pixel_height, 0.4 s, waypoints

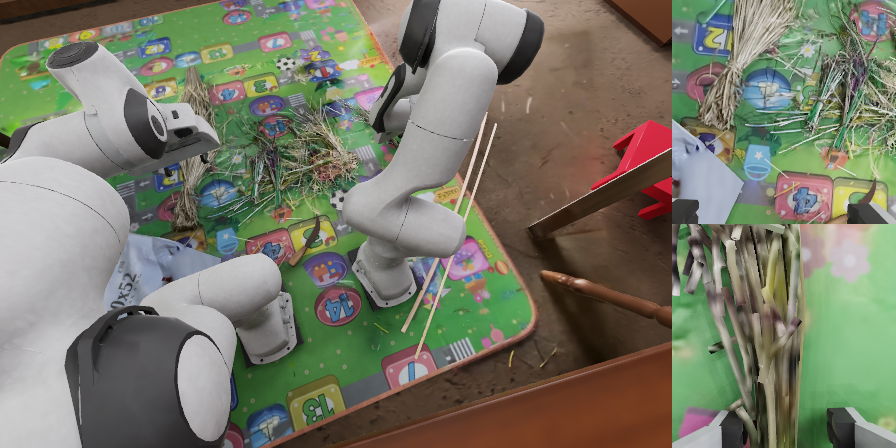R 233 844 705, 0 100 0, 86 0 51, 46. L -363 526 360, 0 100 4, 91 -2 41, 78. Camera 860, 0 93 37, 100 0 0

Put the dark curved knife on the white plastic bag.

R402117132500500500499 L238187263486537503500
